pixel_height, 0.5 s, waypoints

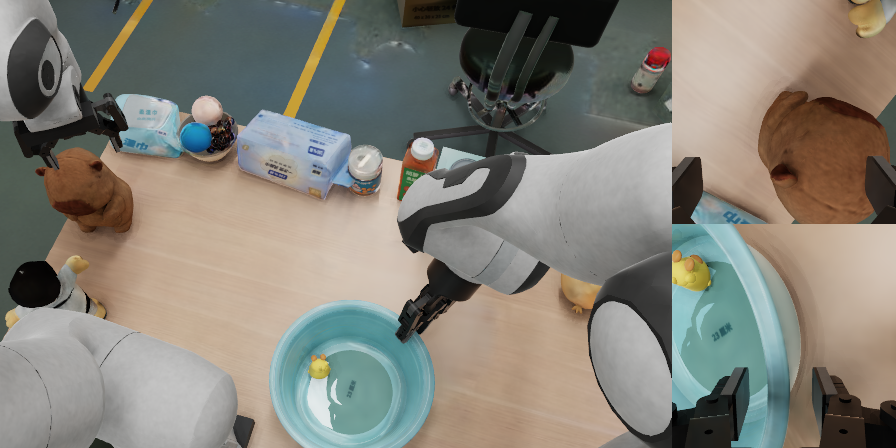R 121 873 334, -39 87 -30, 69 49 53, 34. L -382 725 556, -4 100 0, -92 -3 -39, 85. Camera 968, 0 86 51, 100 0 0

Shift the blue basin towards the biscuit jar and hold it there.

R413327093501500499466 L143154247501449495501
